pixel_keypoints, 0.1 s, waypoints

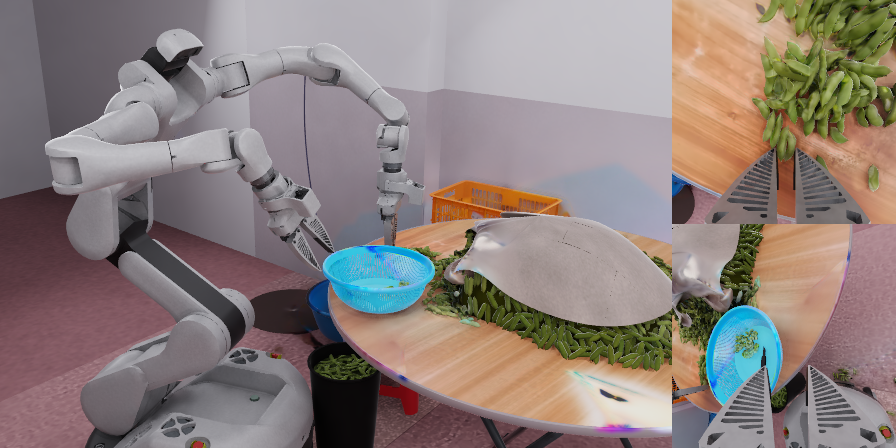R -33 75 1666, 49 70 52, -49 71 -50, 49. L 161 70 2167, -1 94 34, -30 33 -90, 21. Camera 825, 0 -94 -34

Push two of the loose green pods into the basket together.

R459494501494531501477568499 L552468497549528499551523495
